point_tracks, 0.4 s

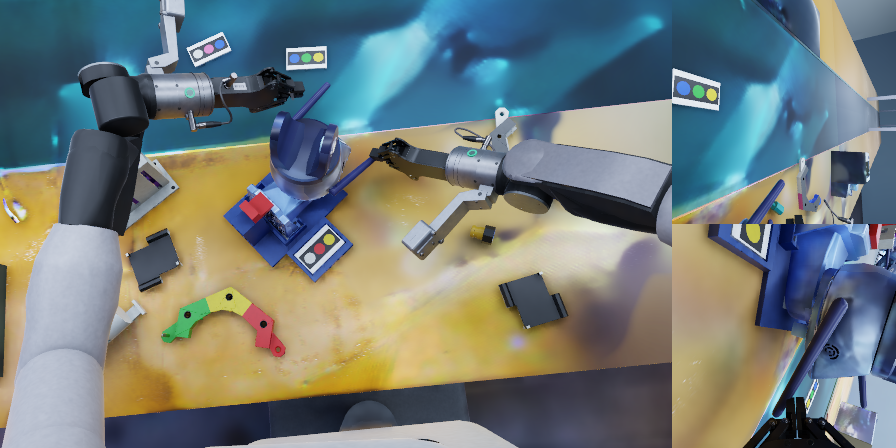R 66 -112 844, -75 -23 62, -49 -43 -76, 0. L -57 -200 782, 85 -17 50, 45 -28 -85, 0. Camera 854, -6 -25 -97
0: (442.2, 166.4, 0.769)
1: (379.5, 157.6, 0.851)
2: (374.1, 151.0, 0.836)
10: (220.2, 92.9, 0.721)
11: (300.0, 86.0, 0.773)
12: (294.8, 92.7, 0.790)

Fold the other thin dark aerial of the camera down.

0: (441.9, 168.1, 0.774)
1: (379.6, 159.5, 0.856)
2: (374.2, 152.9, 0.841)
10: (244.1, 92.7, 0.757)
11: (320.0, 87.9, 0.807)
12: (314.8, 94.6, 0.824)
